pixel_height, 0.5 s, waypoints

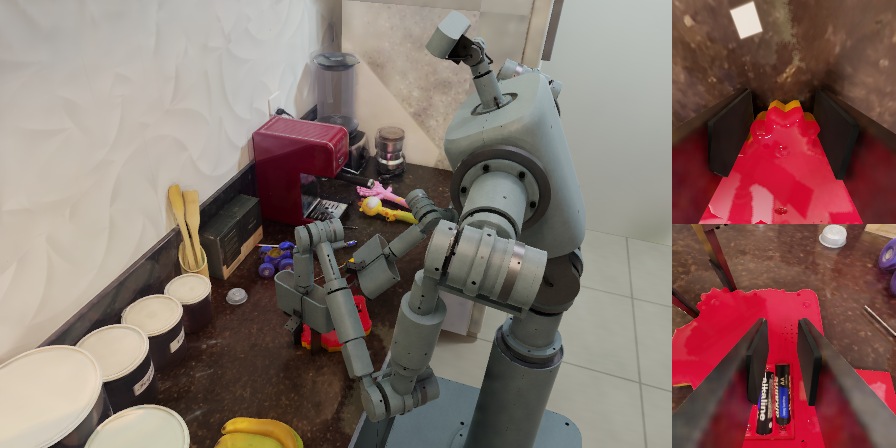R -2 884 970, -73 68 -9, -13 0 99, 23. L -69 934 865, 0 100 0, -77 0 63, 48. Camera 948, 0 56 83, 100 0 0

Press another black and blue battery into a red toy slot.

R333296071500500501477 L306342016500499500455
